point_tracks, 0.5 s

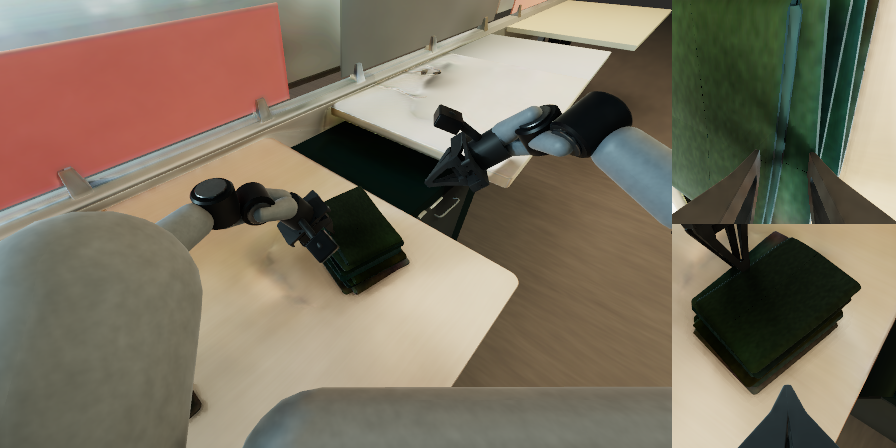R 183 -81 577, -67 40 62, 23 -69 69, 0. L -22 23 642, 49 41 77, -72 69 9, 29. Base. Camera 547, -2 -71 -70
0: (494.0, 146.5, 0.502)
1: (431.4, 184.9, 0.570)
2: (431.5, 178.7, 0.584)
10: (291.5, 209.8, 0.550)
11: (317.4, 242.6, 0.644)
12: (333.8, 226.9, 0.640)
base: (0.000, 0.000, 0.000)

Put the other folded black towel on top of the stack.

0: (493.9, 146.7, 0.503)
1: (431.4, 185.1, 0.570)
2: (431.4, 178.9, 0.584)
10: (283.5, 204.5, 0.532)
11: (311.1, 239.0, 0.627)
12: (328.3, 222.6, 0.622)
